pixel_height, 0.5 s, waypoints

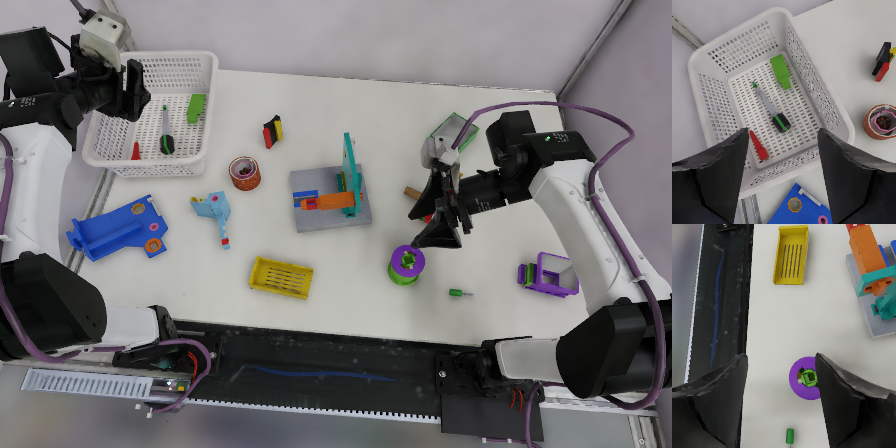R 141 605 311, -88 47 -5, 6 22 97, 57. L -357 540 551, 22 43 88, 91 23 -34, 57. Camera 829, 1 89 46, 100 -1 0

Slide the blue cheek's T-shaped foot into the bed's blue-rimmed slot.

R416226224500500500501 L110155181441507546501
